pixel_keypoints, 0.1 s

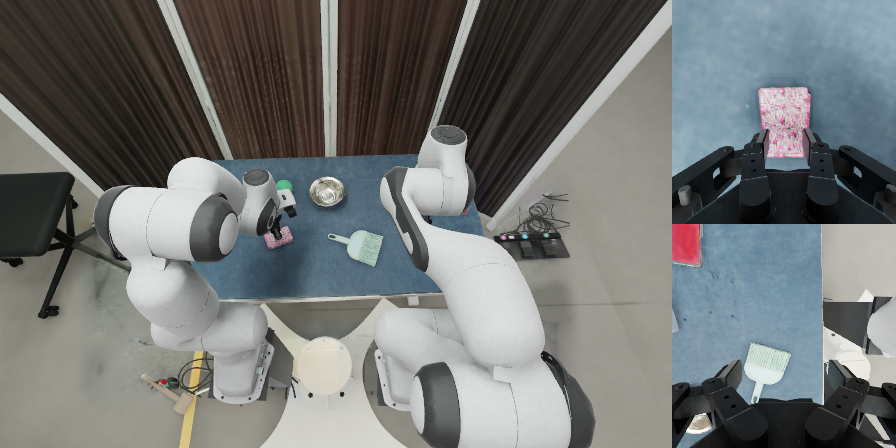R 227 -13 956, 1 50 86, -2 86 -50, 85. L -213 26 1203, 0 47 88, 41 81 -43, 35. Camera 1133, 0 -48 -88

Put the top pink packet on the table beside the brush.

L435488513443523511438504512
